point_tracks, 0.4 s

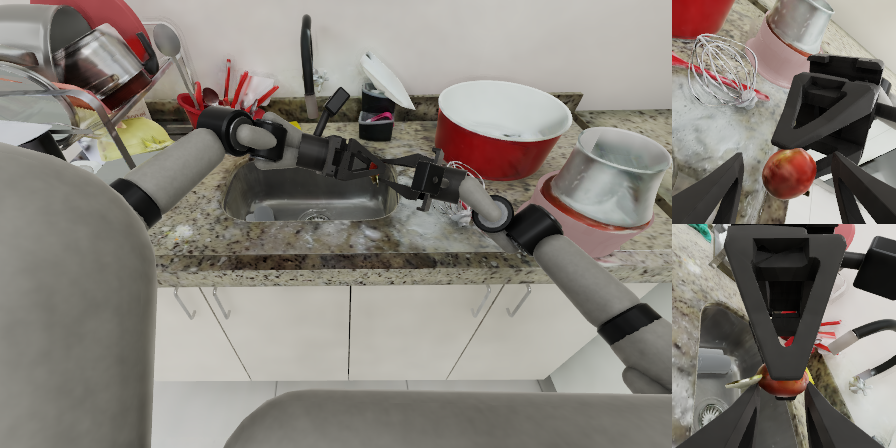R 83 -94 583, -90 -26 35, 22 -96 -16, 28. L 66 -100 580, 96 18 24, 20 20 -96, 55. Base. Camera 532, -2 -70 -72
0: (453.2, 185.9, 0.541)
1: (380.1, 184.1, 0.587)
2: (386.7, 157.2, 0.579)
10: (306.8, 151.4, 0.552)
11: (380.8, 167.9, 0.545)
12: (367.5, 166.4, 0.616)
base: (0.000, 0.000, 0.000)

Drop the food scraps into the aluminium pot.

0: (460.0, 184.0, 0.541)
1: (386.8, 180.5, 0.587)
2: (393.0, 156.8, 0.581)
10: (306.9, 151.4, 0.552)
11: (381.0, 167.9, 0.542)
12: (368.1, 166.6, 0.615)
